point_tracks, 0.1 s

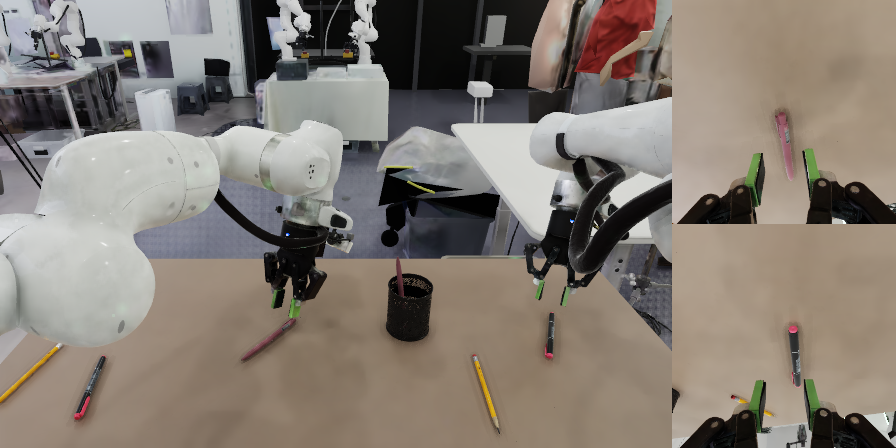R 411 139 885, -25 97 1, 88 23 -41, 34. L -95 157 883, -21 96 17, 79 27 -54, 34. Camera 593, -1 -89 -46
0: (567.8, 235.9, 0.884)
1: (537.0, 292.9, 0.896)
2: (567.2, 301.1, 0.874)
10: (298.2, 246.5, 0.862)
11: (296.5, 312.2, 0.868)
12: (275.4, 301.6, 0.898)

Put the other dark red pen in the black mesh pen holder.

0: (570.7, 237.7, 0.882)
1: (541.6, 295.6, 0.896)
2: (572.4, 303.1, 0.875)
10: (298.2, 246.5, 0.862)
11: (296.4, 312.1, 0.868)
12: (275.4, 301.6, 0.898)
